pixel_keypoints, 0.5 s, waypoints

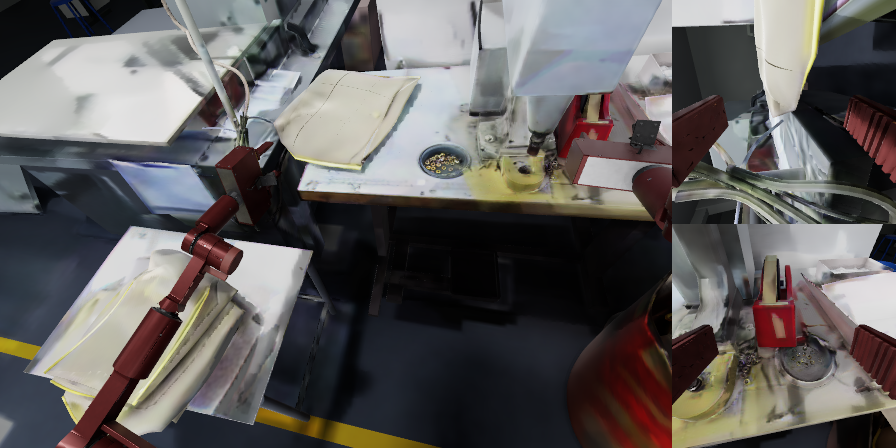R 476 -136 540, 41 -48 77, 91 20 -36, 92. L -163 -161 808, 37 -66 66, 11 73 67, 77. Base. Head 17 55. Camera 567, -18 -58 -79

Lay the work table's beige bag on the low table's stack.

R803417499739375501823385498 L434418590459408582451356582 B500500500
